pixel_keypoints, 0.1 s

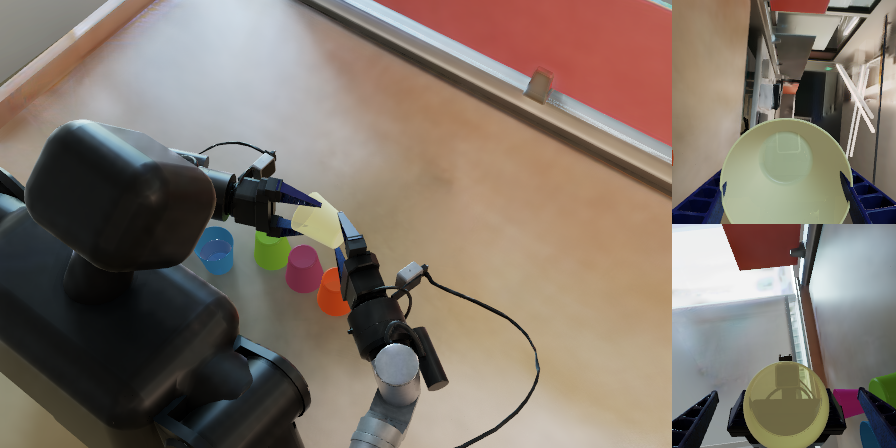R 8 18 1246, -25 -80 55, -5 58 81, 103. L -36 -13 1263, 98 17 -5, 6 -57 -82, 77. Camera 1300, 0 -51 -86

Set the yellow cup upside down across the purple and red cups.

R519597502504478500500540504 L414472500480467503479509497
